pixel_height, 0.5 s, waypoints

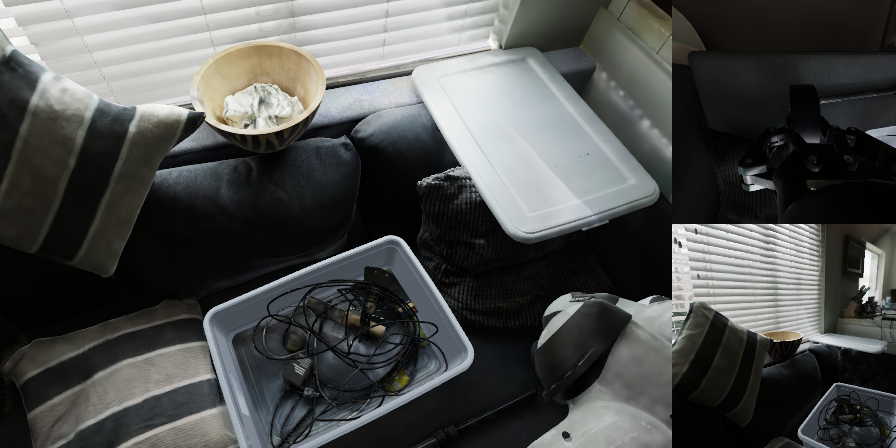R 544 1031 251, 0 100 -1, -96 0 -26, 50. Camera 1179, 0 85 53, 100 0 0

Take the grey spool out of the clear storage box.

R580370144501504499537
